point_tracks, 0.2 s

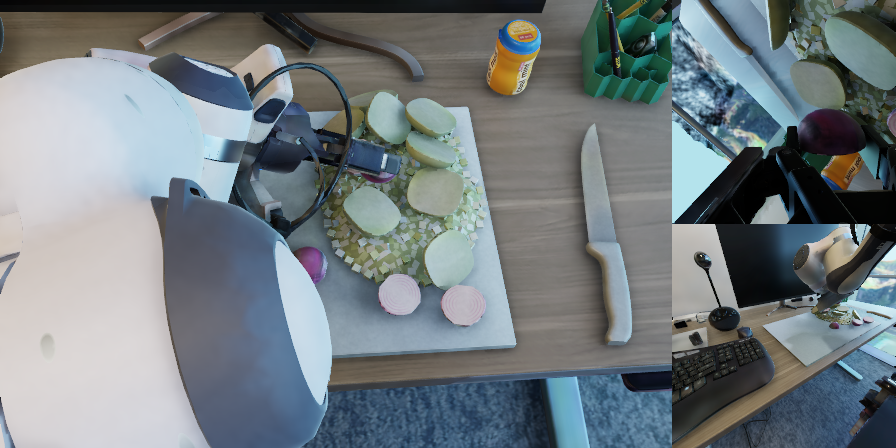R 47 -70 930, 80 15 58, -56 -17 81, 48. Camera 861, 6 -54 -84
0: (288.9, 139.1, 0.860)
1: (396.7, 165.1, 0.902)
2: (360.3, 158.2, 0.958)

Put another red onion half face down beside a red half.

0: (245.4, 155.4, 0.835)
1: (349.6, 175.7, 0.890)
2: (334.7, 186.3, 0.910)
